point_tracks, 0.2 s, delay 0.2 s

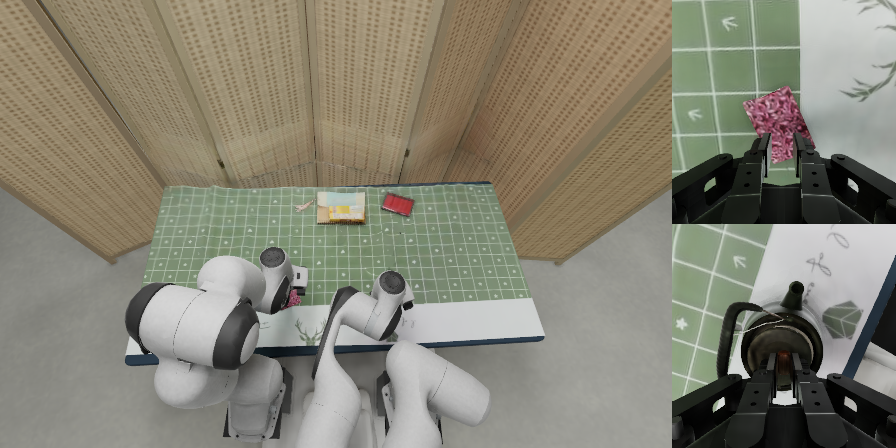R 145 308 1177, 0 48 88, 35 82 -45, 11. L -175 252 1229, -1 49 87, -1 87 -49, 20. Camera 1261, 0 -49 -87
0: (382.6, 304.3, 1.072)
1: (376.4, 309.7, 1.184)
2: (380.2, 318.3, 1.170)
10: (282.5, 283.1, 1.125)
11: (286.4, 300.1, 1.219)
12: (287.3, 289.3, 1.239)

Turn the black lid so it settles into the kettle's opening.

0: (383.4, 305.7, 1.077)
1: (377.3, 313.7, 1.185)
2: (381.5, 318.0, 1.177)
10: (282.6, 283.1, 1.125)
11: (286.4, 300.2, 1.219)
12: (287.4, 289.3, 1.239)
